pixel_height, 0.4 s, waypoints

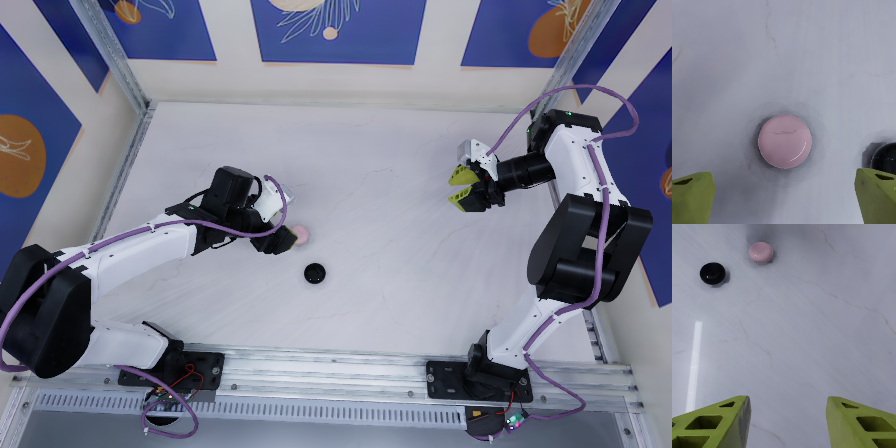R 231 648 454, -78 62 12, 16 1 99, 41. L -126 740 431, 53 75 40, 62 -2 -78, 72. Camera 836, -1 86 50, 100 1 0

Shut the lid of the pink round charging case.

done
